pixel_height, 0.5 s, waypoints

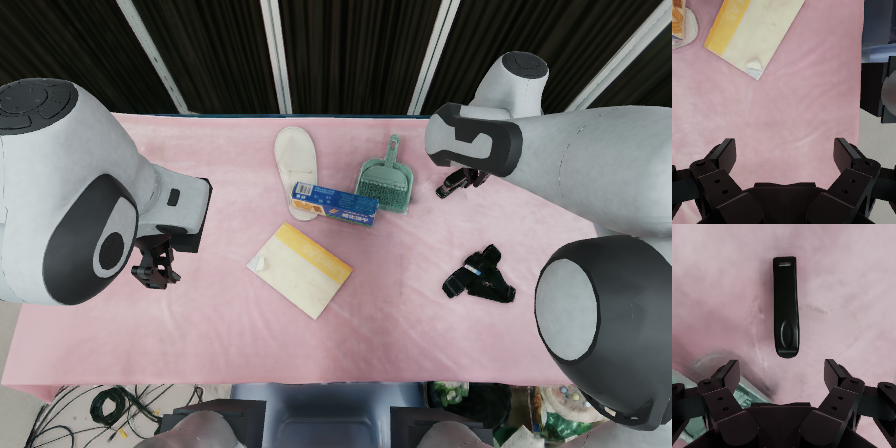R 290 735 440, -1 100 3, 57 3 -82, 75. L -237 549 180, -2 100 -2, -7 -2 -100, 85. Camera 841, 2 92 38, 100 -2 0

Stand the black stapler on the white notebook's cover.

R467165100497497499510
